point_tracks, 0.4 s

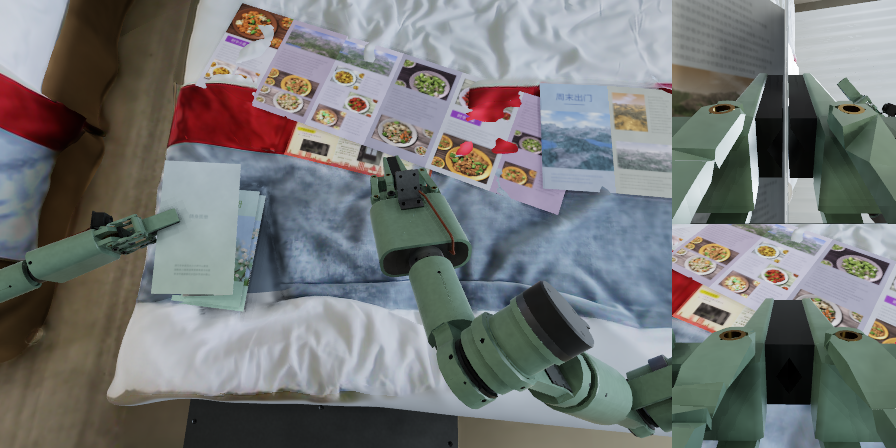R 82 -81 606, -8 -61 78, 99 -14 -1, 0. L -270 -7 681, 90 -39 20, 12 -22 -97, 2. Camera 734, -6 -28 -96
0: (410.9, 217.9, 0.512)
1: (385.8, 168.9, 0.606)
2: (399.5, 166.9, 0.606)
10: (95.0, 249.1, 0.657)
11: (168.1, 218.1, 0.670)
12: (171.7, 221.3, 0.692)

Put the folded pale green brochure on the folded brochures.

0: (410.9, 217.9, 0.512)
1: (385.8, 168.8, 0.606)
2: (399.5, 166.8, 0.606)
10: (125.4, 256.9, 0.718)
11: (193.2, 229.6, 0.740)
12: (194.7, 231.8, 0.760)
